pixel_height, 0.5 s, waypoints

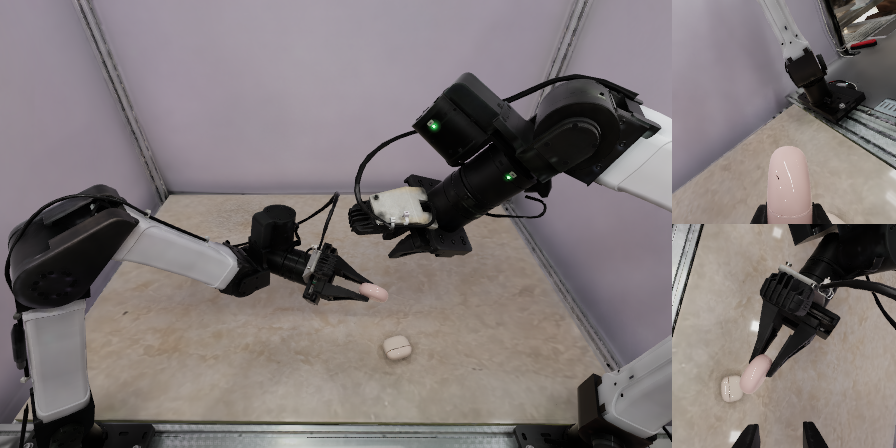R 79 318 340, -52 82 25, -20 -39 90, 23. L 43 452 367, 93 9 -37, -37 47 -81, 20. Camera 642, -1 64 77, 100 1 0

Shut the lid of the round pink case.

R404239337500500500499 L347314123544488522493
